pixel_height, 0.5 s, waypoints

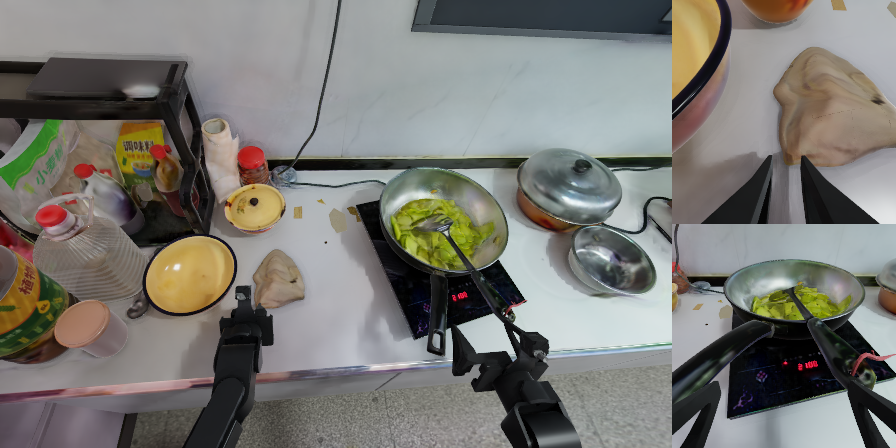R 304 546 160, -8 34 94, 100 0 9, 99. L -130 706 244, -4 62 78, 100 -1 6, 21. Camera 736, 6 82 56, 100 -8 0

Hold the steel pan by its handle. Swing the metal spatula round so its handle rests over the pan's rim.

R484330193 L314332146503500503501
